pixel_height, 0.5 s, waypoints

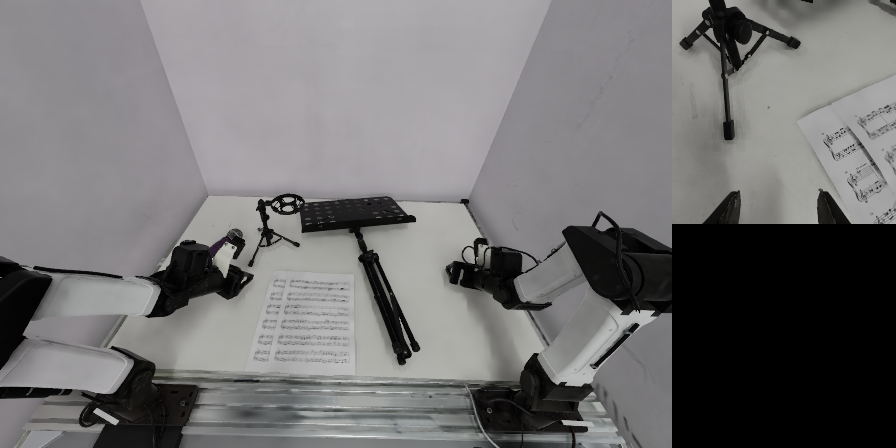R 413 650 533, -7 61 79, -98 -17 5, 94. L -247 601 472, 41 60 69, 87 -2 -50, 48. Camera 676, 1 66 76, 100 -2 0

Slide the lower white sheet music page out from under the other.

L255290062473508520473
